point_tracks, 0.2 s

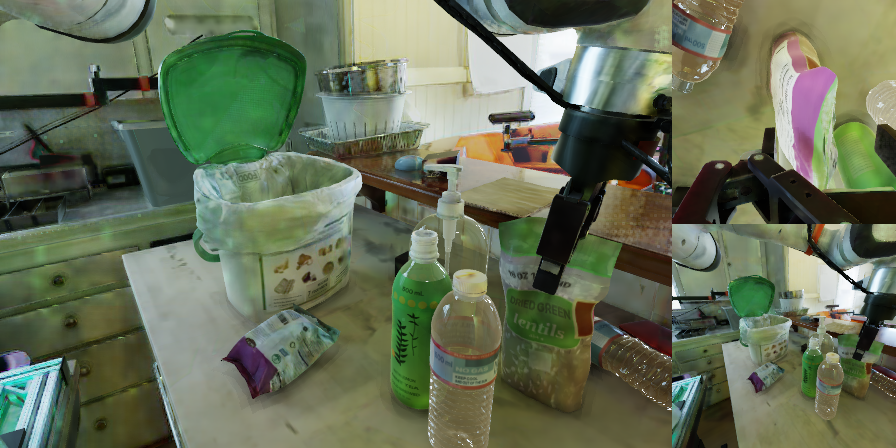R 231 51 441, -9 90 42, -62 28 -73, 74. Camera 368, -4 -94 -34
0: (593.4, 162.8, 0.391)
1: (564.0, 257.2, 0.476)
2: (542.5, 289.8, 0.407)

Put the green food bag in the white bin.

0: (586.9, 163.2, 0.394)
1: (556.4, 263.5, 0.463)
2: (543.0, 282.0, 0.424)
